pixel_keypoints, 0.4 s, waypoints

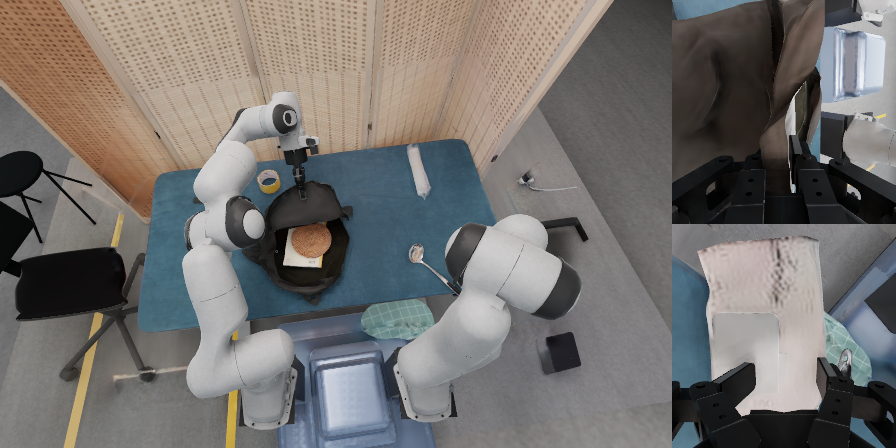R 499 213 1223, 1 48 88, -66 67 -35, 50. L -115 -106 1197, 15 94 32, 4 32 -95, 9. Camera 1225, -2 -48 -88

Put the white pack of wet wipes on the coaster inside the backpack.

R653571500647577502635601499 L461403500467455504467453496
